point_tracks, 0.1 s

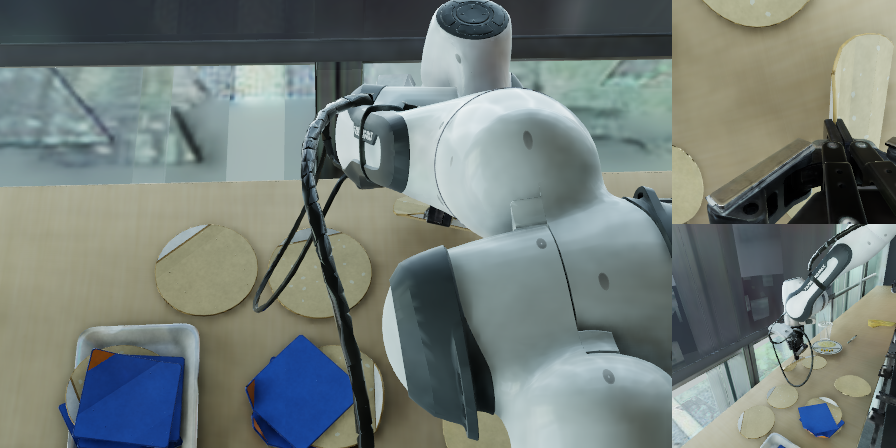R 130 -12 1319, -1 53 85, 26 -82 52, 3. Camera 1211, 0 -53 -85
0: (452.4, 155.9, 1.217)
1: (441.0, 221.5, 1.313)
2: (444.9, 206.1, 1.325)

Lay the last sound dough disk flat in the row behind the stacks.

0: (452.5, 158.7, 1.219)
1: (441.0, 224.0, 1.314)
2: (445.0, 208.6, 1.326)
